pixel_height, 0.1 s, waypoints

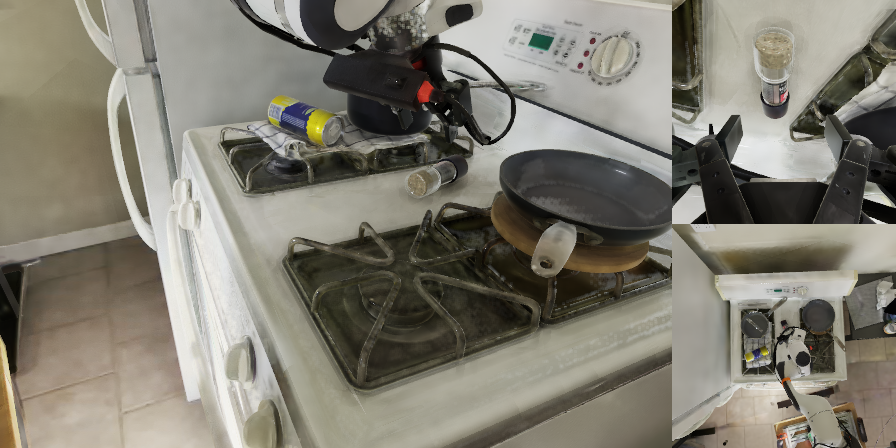R 145 238 652, 35 87 36, -72 1 69, 76. Camera 338, 1 53 85, 100 -3 0

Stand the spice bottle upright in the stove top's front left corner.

R436139085501502500499
